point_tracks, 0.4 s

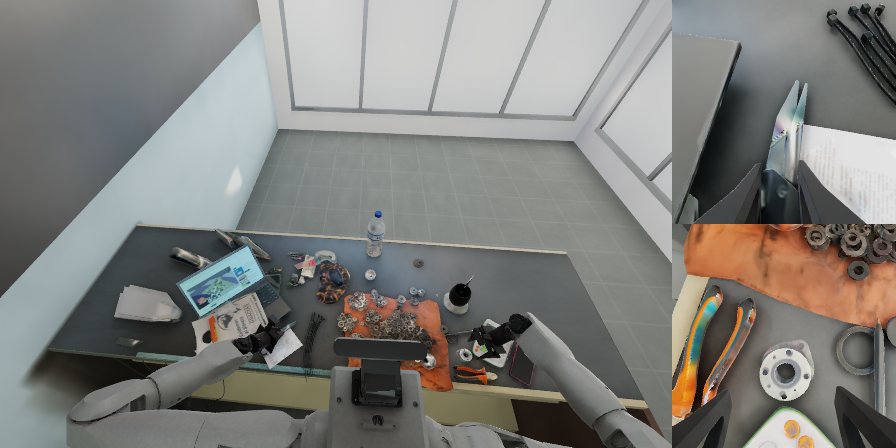R 535 481 1150, -52 65 56, -19 -72 66, 65. L -236 456 1261, 50 1 87, 76 47 -44, 24. Camera 1247, -1 -68 -74
0: (501.0, 335.3, 1.084)
1: (480.8, 360.4, 1.122)
2: (469.7, 338.3, 1.178)
10: (259.5, 341.5, 1.157)
11: (283.6, 335.3, 1.251)
12: (276.6, 328.7, 1.270)

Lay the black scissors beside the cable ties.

0: (501.0, 335.3, 1.084)
1: (480.9, 360.5, 1.122)
2: (469.6, 338.1, 1.179)
10: (258.0, 340.0, 1.142)
11: (280.5, 332.1, 1.241)
12: (277.2, 329.0, 1.250)
